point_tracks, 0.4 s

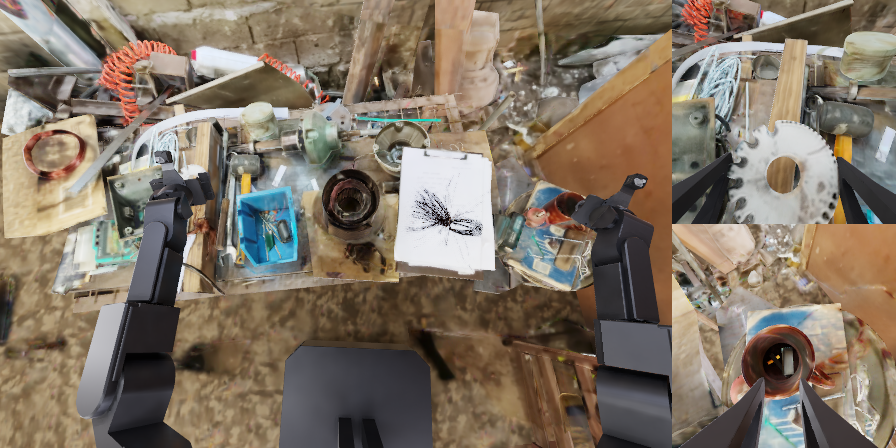R 625 -40 761, 29 -29 91, 87 48 -13, 27. L -367 -115 771, -11 -54 84, 99 -14 4, 81. Camera 885, 0 -25 -97
0: (611.4, 221.5, 0.652)
1: (576.8, 203.6, 0.764)
2: (594.9, 212.3, 0.758)
10: (175.4, 201.2, 0.670)
11: (211.0, 176.0, 0.773)
12: (170.8, 181.4, 0.769)

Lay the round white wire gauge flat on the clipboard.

0: (617.5, 227.6, 0.622)
1: (580.1, 207.2, 0.734)
2: (599.1, 216.4, 0.728)
10: (190.1, 209.1, 0.650)
11: (220.4, 184.2, 0.751)
12: (195.7, 185.1, 0.750)
